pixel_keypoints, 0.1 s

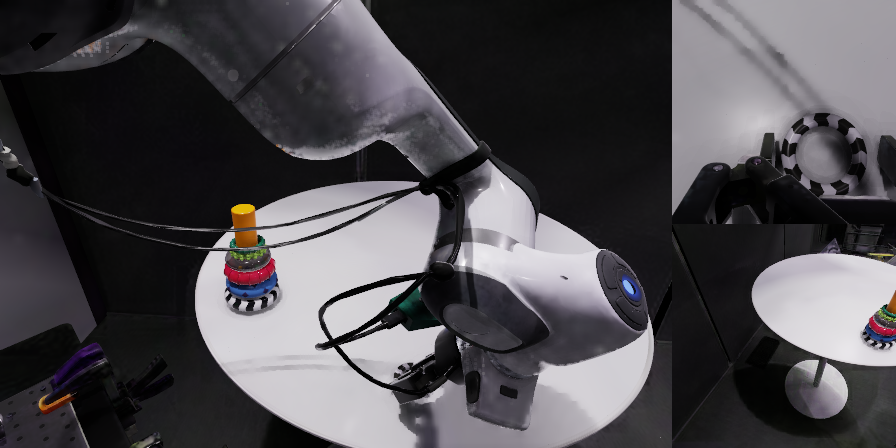R 115 226 587, -35 51 79, 78 -30 54, 77. Camera 491, -1 -88 -48

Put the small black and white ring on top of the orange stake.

R624693495561739511590706482
